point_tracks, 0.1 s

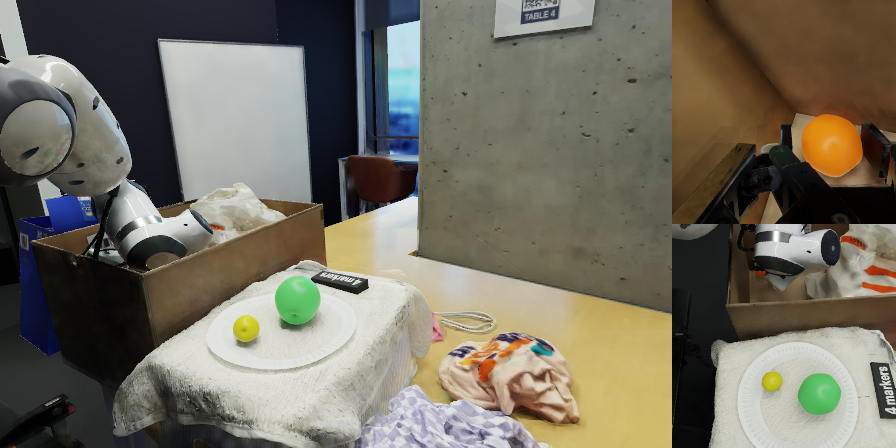R -506 238 844, -70 71 10, 19 5 98, 55. Camera 481, -4 -96 -27
0: (130.5, 298.3, 0.832)
1: (78.8, 342.4, 0.807)
2: (106.7, 334.4, 0.880)

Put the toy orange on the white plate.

0: (130.1, 299.0, 0.835)
1: (80.0, 343.9, 0.812)
2: (108.5, 336.0, 0.884)
